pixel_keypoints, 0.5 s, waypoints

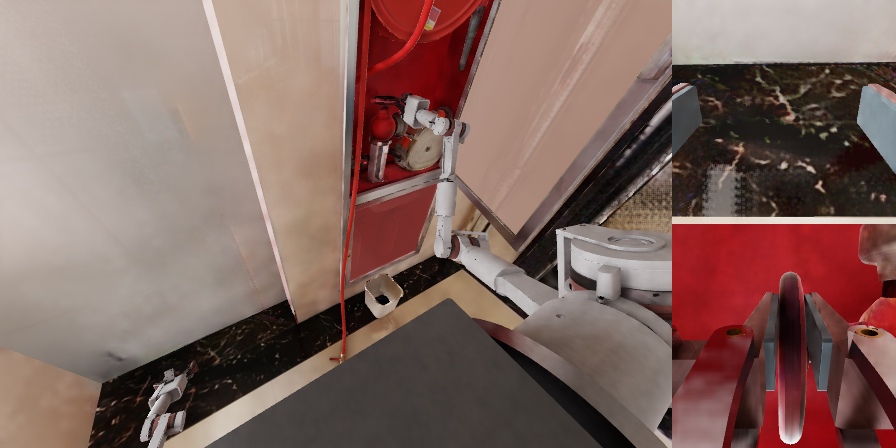R 250 -485 852, -16 -65 74, 0 75 66, 14. L -635 598 889, -36 9 93, 88 -30 37, 78. Base. Head -29 41. Camera 1452, 0 -75 -66

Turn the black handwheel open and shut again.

R584327526563313519563321508 L338741499361705499334724499 B500500500 E500500
